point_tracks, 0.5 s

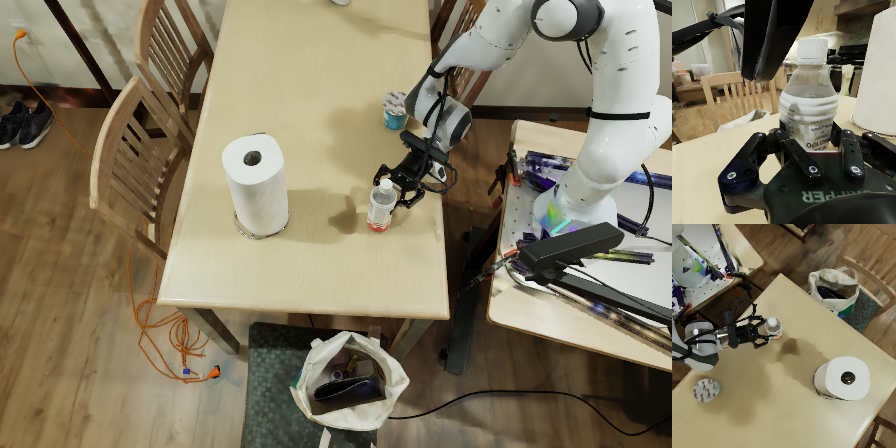R 121 -52 1191, -64 71 -30, -77 -57 28, 58. Camera 1144, 1 -46 -89
0: (409.3, 173.1, 1.227)
1: (394.4, 212.4, 1.180)
2: (370.7, 195.9, 1.202)

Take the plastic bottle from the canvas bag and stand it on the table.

0: (409.3, 173.6, 1.229)
1: (399.0, 216.1, 1.177)
2: (366.2, 193.3, 1.208)
